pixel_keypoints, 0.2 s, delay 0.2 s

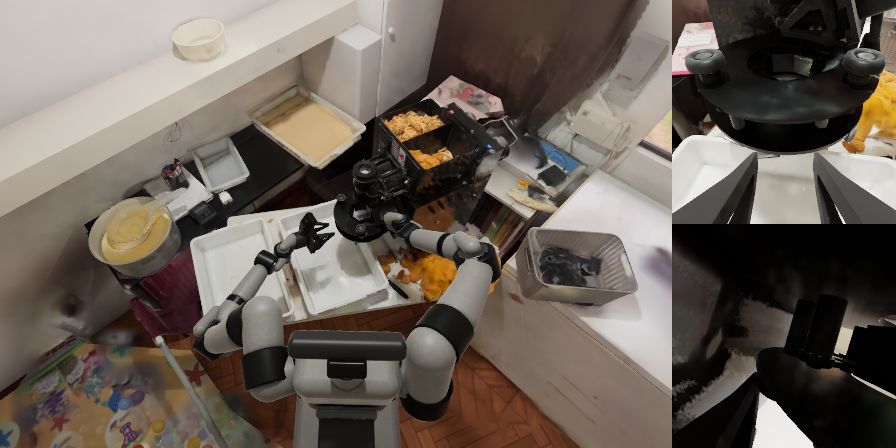R 167 -85 1263, -5 -54 84, -91 36 18, 33. L -24 21 1253, 86 -28 43, 48 73 -49, 39. Camera 1324, -2 -54 -84

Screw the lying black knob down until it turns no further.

R551491501557459499539468503 L462524500498521498488498502
